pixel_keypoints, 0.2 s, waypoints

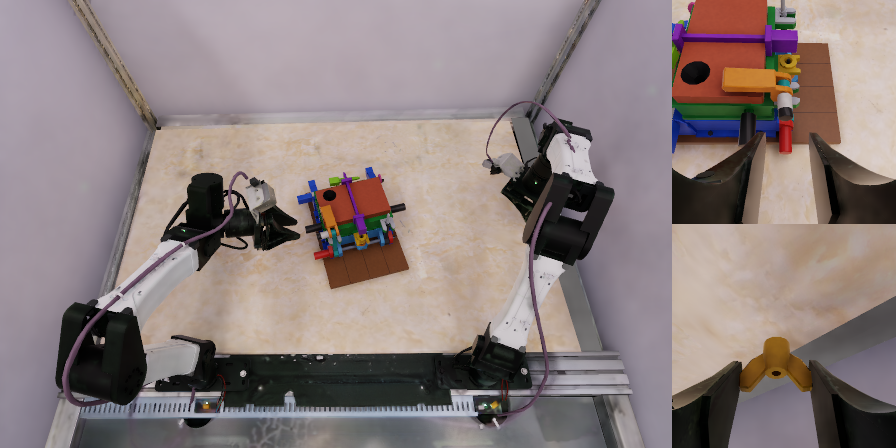R 492 -30 1025, 0 49 87, 66 -65 37, 49. L -91 8 880, 95 -9 30, 24 81 -53, 32. Camera 945, -3 -49 -87

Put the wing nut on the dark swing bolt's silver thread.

R718439493693484502698473487 L402512499461522497456489502
